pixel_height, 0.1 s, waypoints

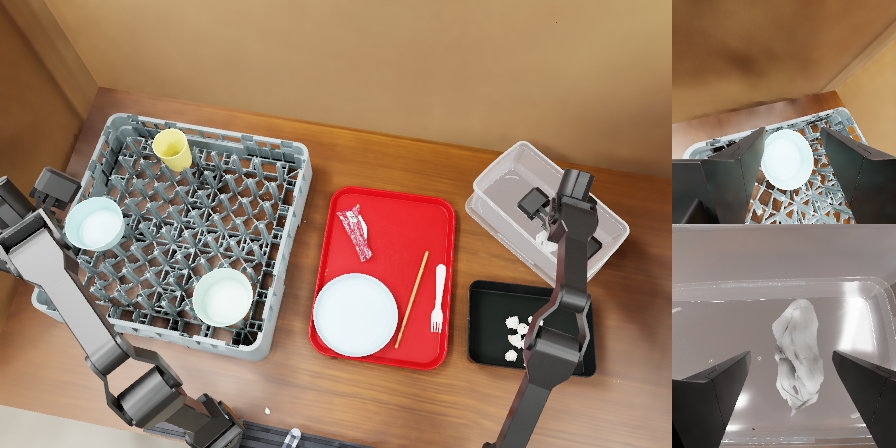R 502 1103 457, 32 90 30, 66 2 -75, 75. L -538 853 383, -51 65 56, 49 -32 81, 50. Camera 1158, 0 92 39, 100 0 0

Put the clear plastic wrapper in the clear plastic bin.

R561217114508499497511 L036213305501500500499
